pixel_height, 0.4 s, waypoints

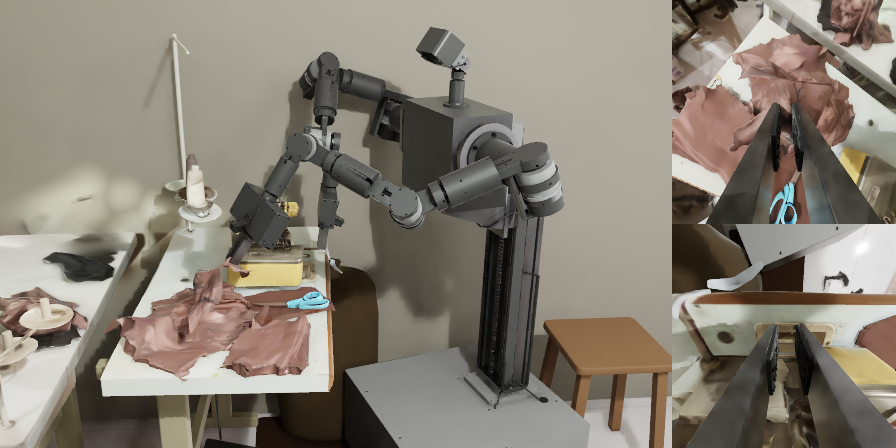R -41 764 1930, -14 99 -1, 4 0 -100, 13. L -235 642 1537, -51 85 -10, -52 -21 82, 8. Camera 845, 0 34 94, 100 0 0

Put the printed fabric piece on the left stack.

R321244081500500500499 L234277195500483500492
